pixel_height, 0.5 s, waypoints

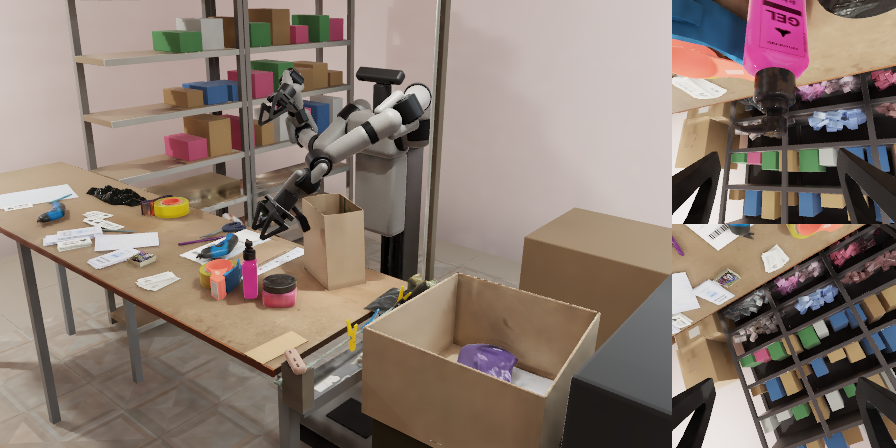R -222 380 2021, -50 63 -59, 47 -38 -80, 90. L -208 610 1613, -64 73 -24, 39 3 -92, 73. Camera 800, 0 34 94, 100 0 0

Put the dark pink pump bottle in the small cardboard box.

L252255122495510502501
